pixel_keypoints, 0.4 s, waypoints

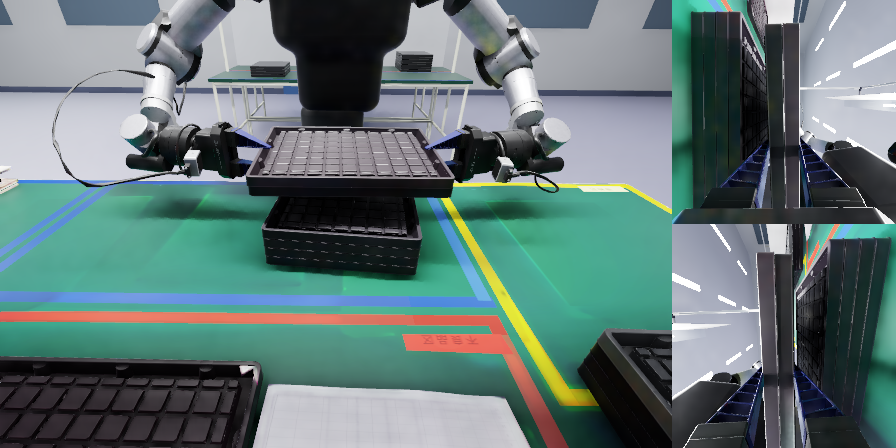R -147 -144 684, 95 17 -25, -1 83 55, 39. L 199 -143 689, -95 16 -26, 1 -83 -56, 39. Camera 406, 1 -84 -54

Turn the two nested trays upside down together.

R372344424427345460429358435 L651347423598346459597360434
